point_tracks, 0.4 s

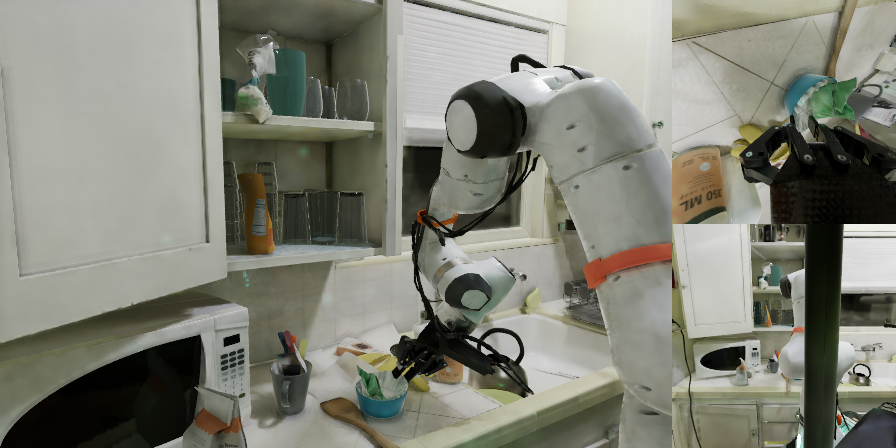R 155 353 1002, -59 76 28, -79 -48 -37, 30. Camera 523, -1 -100 -10
0: (435.8, 339.7, 0.968)
1: (410.1, 378.4, 1.011)
2: (394.4, 370.9, 0.993)

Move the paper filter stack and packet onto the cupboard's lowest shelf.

0: (437.9, 340.0, 0.967)
1: (413.3, 378.3, 1.013)
2: (397.4, 371.6, 0.994)
